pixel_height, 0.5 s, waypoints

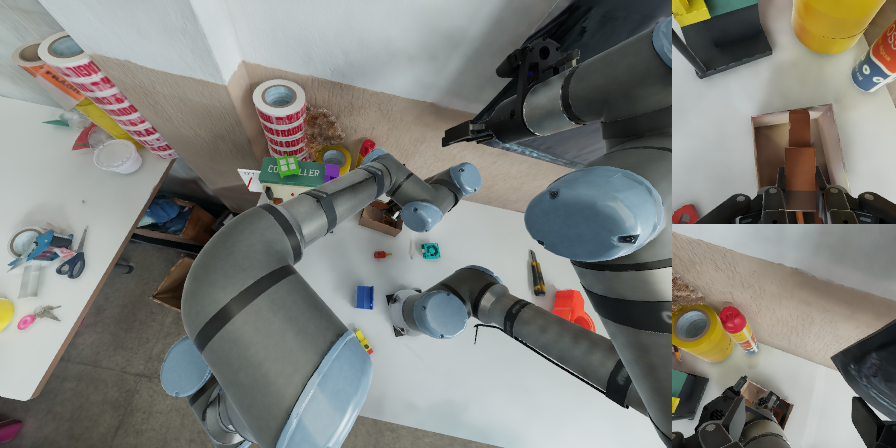R 318 337 359, -7 87 49, 99 -1 17, 87. L 231 643 334, -29 93 22, 44 -7 89, 25. Camera 762, 7 92 38, 100 -7 0

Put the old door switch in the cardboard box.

L385208114500496500475
